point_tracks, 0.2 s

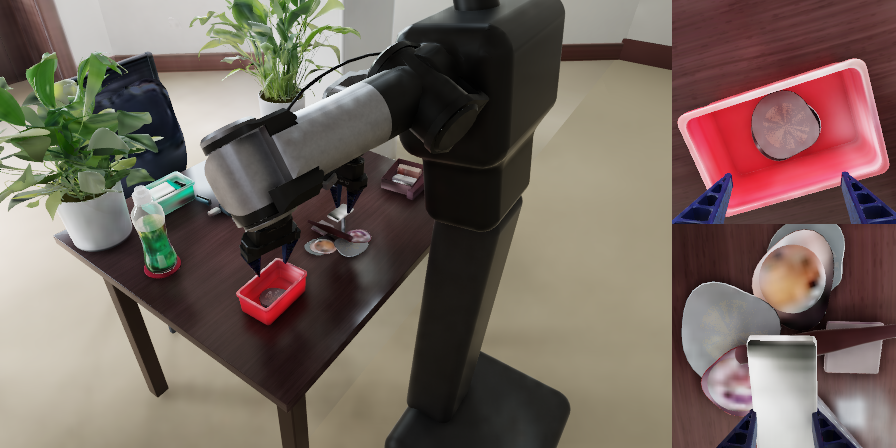R 18 -42 1277, -7 86 50, -79 -35 50, 33. L -141 91 1071, -10 69 72, 78 -39 49, 66. Camera 843, 0 -79 -62
0: (346.7, 165.5, 1.217)
1: (351.2, 211.5, 1.264)
2: (335.1, 204.7, 1.290)
10: (271.9, 228.2, 0.985)
11: (287.7, 257.4, 1.092)
12: (254.3, 274.3, 1.050)

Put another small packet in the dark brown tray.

0: (358.2, 158.4, 1.264)
1: (357.1, 203.5, 1.304)
2: (348.9, 198.1, 1.331)
